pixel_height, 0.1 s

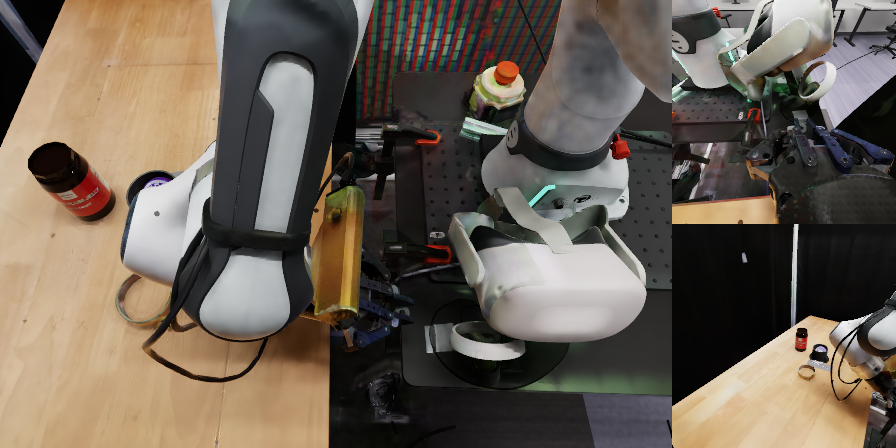R 85 554 158, 81 59 -5, -7 1 -100, 19. Camera 621, 0 89 46, 100 0 0

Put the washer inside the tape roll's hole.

R397312066499500500481
